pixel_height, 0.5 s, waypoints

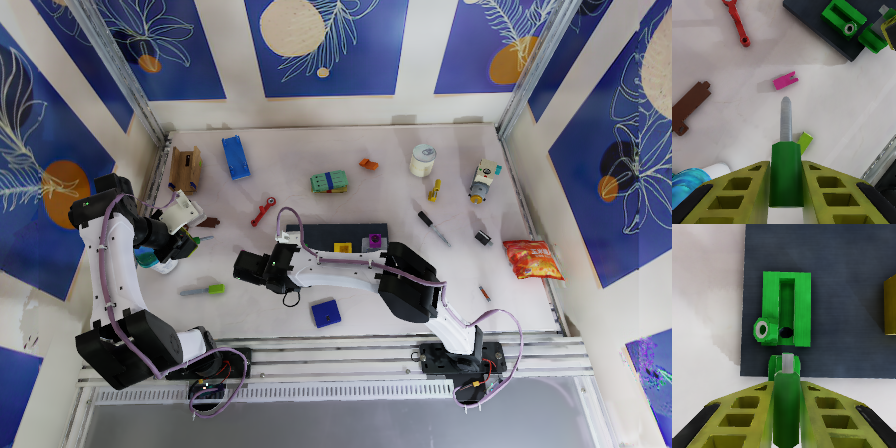R -122 873 378, 2 87 50, 100 -3 1, 12. L -346 740 388, 34 90 28, 65 -1 -76, 16. Camera 949, -2 86 51, 100 2 0

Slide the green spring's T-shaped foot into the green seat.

R295269071499500499488 L190243209500500500484
